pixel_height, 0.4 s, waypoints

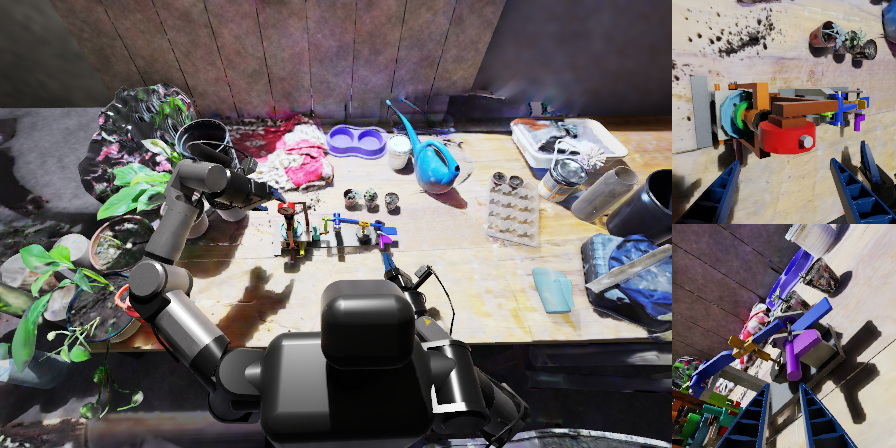R 179 1073 503, -25 15 96, 58 81 3, 23. L -180 895 592, 49 83 27, 86 -51 4, 68. Camera 1154, 1 86 51, 100 -1 0

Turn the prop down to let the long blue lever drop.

R389259087500500500499 L275205259500500500501
